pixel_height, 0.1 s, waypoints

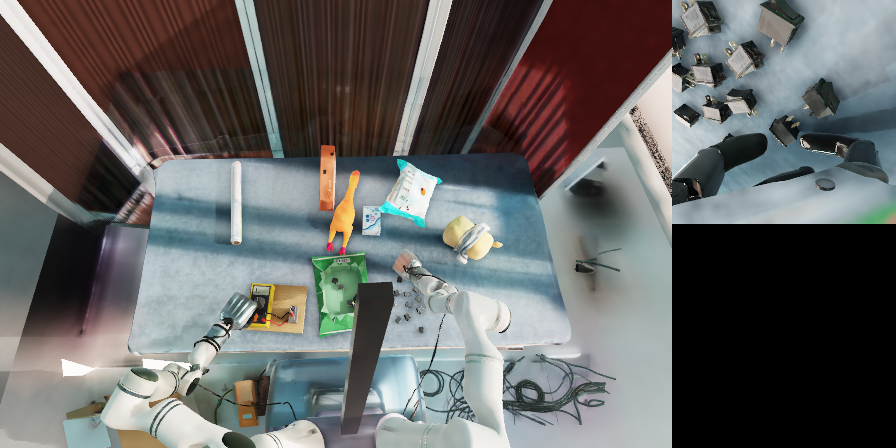R 249 1286 456, 43 90 -8, -61 36 70, 26, tips 4 96 113, -8 120 142, -16 79 91, -33 80 78, -49 78 65. L -276 1263 310, 28 96 -1, 34 -9 94, 0, tips -14 100 105, 5 105 143, 11 79 90, 26 80 78, 42 87 67. Camera 1303, -1 89 45, 100 1 0

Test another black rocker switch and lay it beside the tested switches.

R407273067500500501507 L254317040500500500500t500500502i500498499
